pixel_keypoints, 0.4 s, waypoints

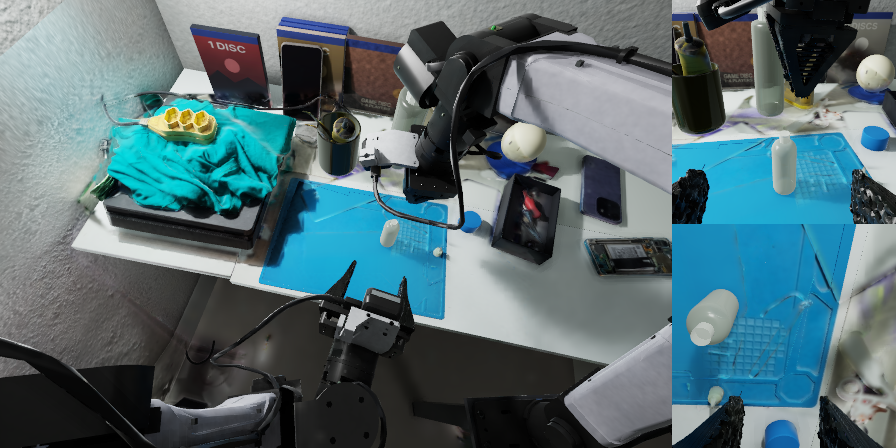R 125 -56 519, -7 37 93, 10 -92 37, 38. L 56 73 444, 32 -81 49, 95 30 -12, 69. Camera 549, 2 -47 -88

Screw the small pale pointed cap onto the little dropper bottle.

R627423520602512509588461513 L517714513574596516509566514
